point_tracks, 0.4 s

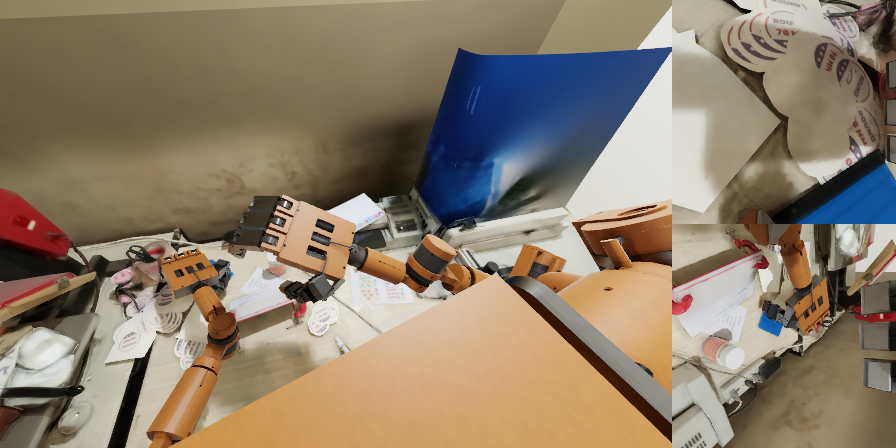R -131 103 513, -32 52 79, 44 82 -36, 88, tips -131 -41 141, -191 -138 125, -170 -170 123, -143 -195 110. L -458 229 808, -1 86 51, -100 0 -2, 114, tips -129 43 141, -208 171 110, -182 201 109, -152 224 99. Base. Head -25 48. Camera 783, 0 -65 -76
0: (285.5, 246.2, 0.418)
1: (269.4, 249.2, 0.532)
2: (286.2, 292.2, 0.494)
3: (-0.131, -0.041, 0.141)
4: (-0.191, -0.138, 0.125)
5: (-0.170, -0.170, 0.123)
6: (-0.143, -0.195, 0.110)
10: (196.3, 262.3, 0.747)
11: (187.3, 288.9, 0.806)
12: (225.8, 288.5, 0.809)
13: (-0.129, 0.043, 0.141)
14: (-0.208, 0.171, 0.110)
15: (-0.182, 0.201, 0.109)
16: (-0.152, 0.224, 0.099)
base: (0.000, 0.000, 0.000)
head: (-0.439, 0.839)

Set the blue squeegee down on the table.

0: (285.6, 246.3, 0.418)
1: (269.5, 249.4, 0.532)
2: (286.2, 292.0, 0.494)
10: (196.6, 262.6, 0.749)
11: (189.9, 289.1, 0.808)
12: (223.7, 288.7, 0.811)
13: (-0.127, 0.042, 0.142)
14: (-0.203, 0.166, 0.111)
15: (-0.164, 0.185, 0.118)
16: (-0.136, 0.209, 0.109)
base: (0.000, 0.000, 0.001)
head: (-0.440, 0.839)
